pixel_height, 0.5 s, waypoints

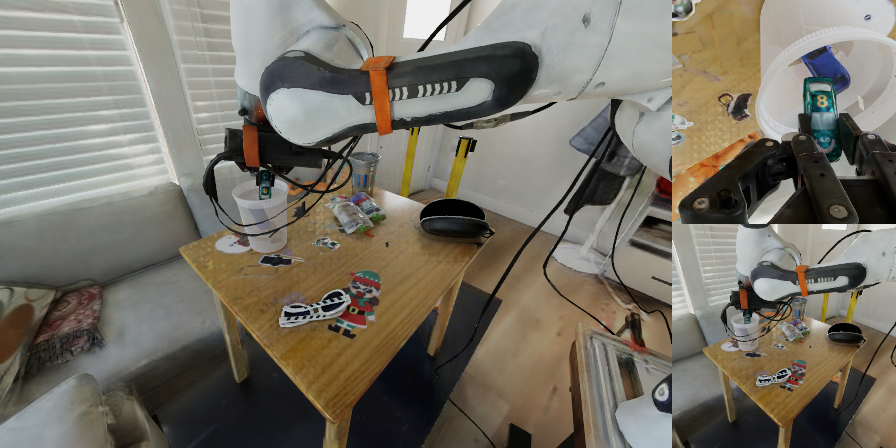R -147 217 530, -22 88 42, -97 -14 -21, 26. Camera 376, 0 52 85, 100 -1 0

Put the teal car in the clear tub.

R269191131502495499515
